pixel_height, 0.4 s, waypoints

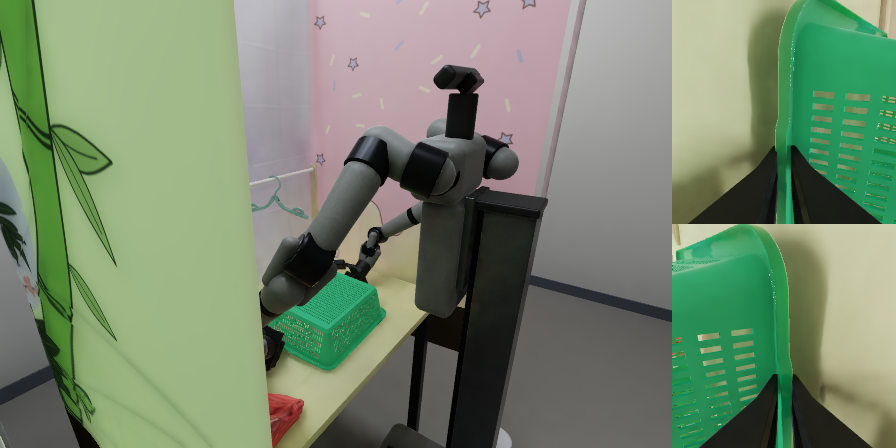R 32 684 1150, -57 55 -61, 27 83 50, 8. L -159 683 860, 29 55 78, 35 -82 44, 8. Camera 703, 0 34 94, 100 0 0

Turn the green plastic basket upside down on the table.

R344293020500499501496 L281345021501500499495
